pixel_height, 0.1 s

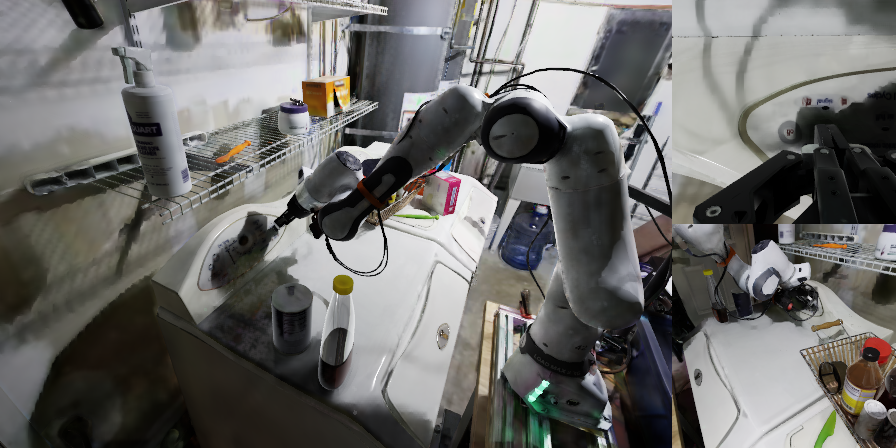R -150 530 840, -58 76 31, -47 0 -88, 0. Camera 619, 3 52 85, 100 -5 0

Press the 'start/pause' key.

R276227088500500502499
